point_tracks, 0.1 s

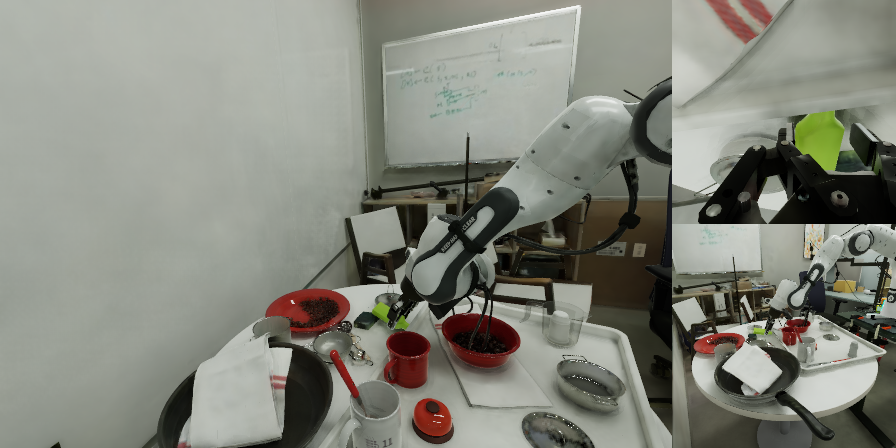R 168 266 847, -26 81 53, -71 21 -67, 53. Camera 497, -7 -97 -24
0: (414.0, 290.0, 0.784)
1: (404.4, 314.9, 0.871)
2: (389.2, 326.1, 0.822)

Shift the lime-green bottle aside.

0: (411.4, 289.2, 0.788)
1: (397.9, 316.6, 0.863)
2: (391.2, 321.6, 0.841)
